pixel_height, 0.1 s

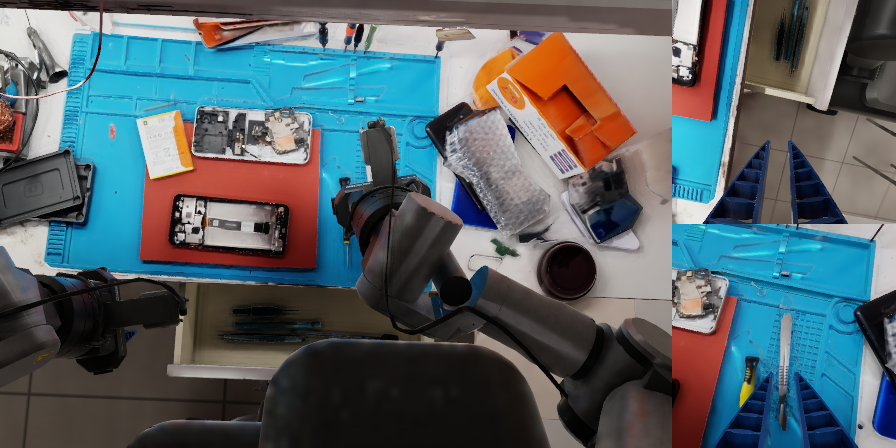R 53 1071 232, -8 87 48, 99 0 17, 21. L -272 1054 46, 21 98 3, 18 -1 -98, 18. Camera 1120, 0 99 17, 100 0 0

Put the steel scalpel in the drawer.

R374187039500500500501 L127324066500500500501
